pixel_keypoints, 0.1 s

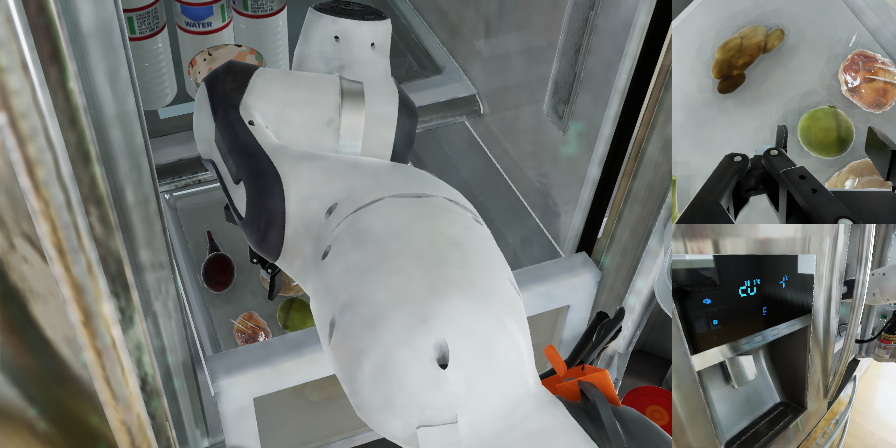R -40 88 934, -15 81 57, -91 -33 24, 62. Camera 801, 0 -69 -72

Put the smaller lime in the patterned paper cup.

R475508517496653515430610520
